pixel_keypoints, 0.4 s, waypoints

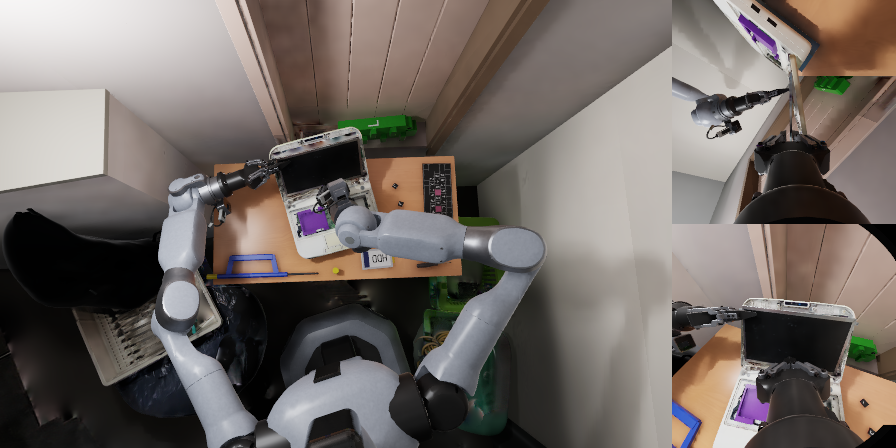R -35 -127 1287, -27 -47 84, 91 -42 5, 0. L -136 -170 1216, 93 -35 -7, -21 -70 68, 13. Camera 1363, 0 -14 -99

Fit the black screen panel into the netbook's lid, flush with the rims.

R499460500485436500491432500 L405428497444397492445405496
